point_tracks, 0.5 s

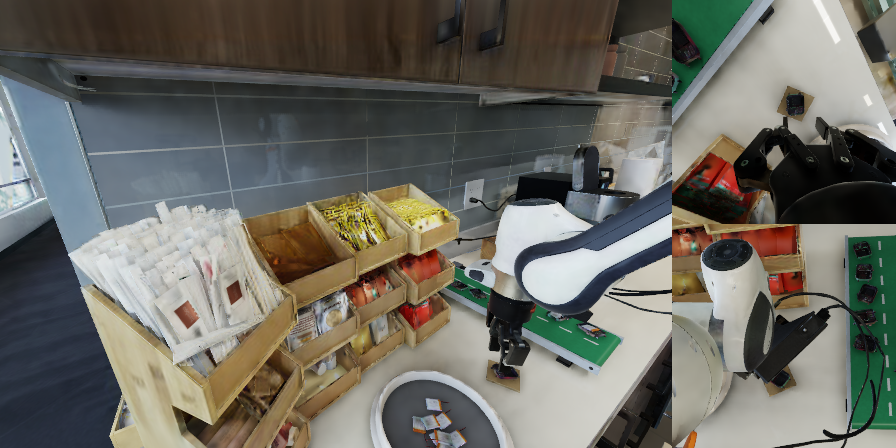R 352 286 577, 3 95 32, -18 32 -93, 54. Camera 528, -4 -95 -32
0: (509.3, 310.1, 0.539)
1: (493.3, 344.4, 0.612)
2: (506.6, 371.4, 0.543)

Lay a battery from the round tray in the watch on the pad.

0: (460.0, 331.3, 0.468)
1: (463.4, 376.2, 0.520)
2: (441.7, 390.1, 0.494)
